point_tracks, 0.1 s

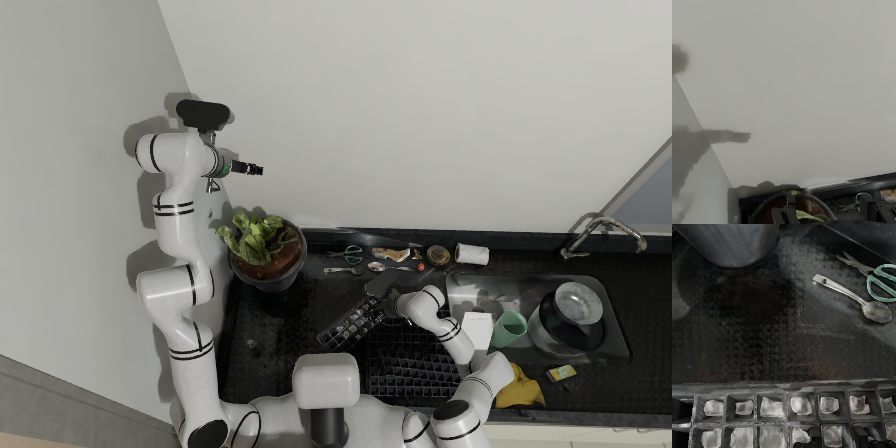R 116 266 1216, -29 27 92, 76 -52 39, 32. L -212 -128 917, 11 -7 99, 98 16 -10, 62. Camera 1283, 0 -56 -83
0: (390.1, 308.0, 1.105)
1: (367.7, 316.2, 1.205)
2: (380.0, 306.0, 1.226)
10: (223.8, 164.3, 0.798)
11: (261.2, 171.2, 0.913)
12: (227.1, 166.2, 0.921)

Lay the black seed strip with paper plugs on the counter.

0: (379.5, 306.7, 1.111)
1: (359.5, 314.6, 1.212)
2: (366.2, 307.3, 1.226)
